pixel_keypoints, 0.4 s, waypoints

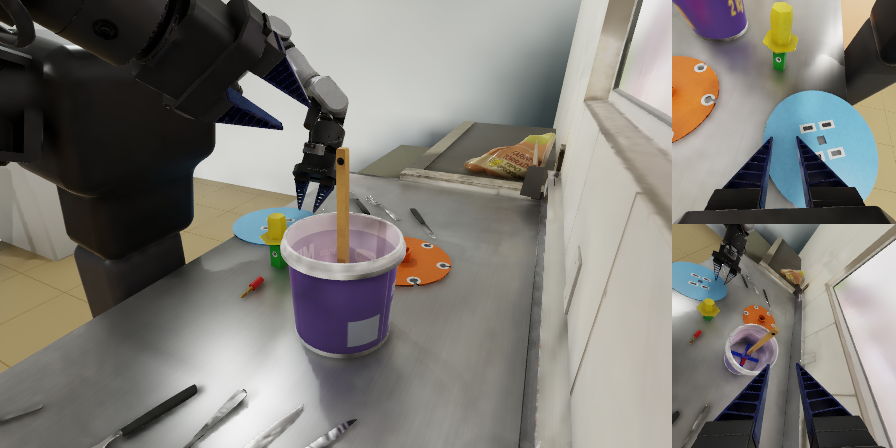R -50 -121 423, 58 19 80, 76 -47 -44, 40. L -72 -41 983, -25 91 -32, -96 -19 21, 36. Camera 424, 0 -91 -41

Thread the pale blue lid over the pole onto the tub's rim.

R357242500433357502476304498 L462404574446446529461459560
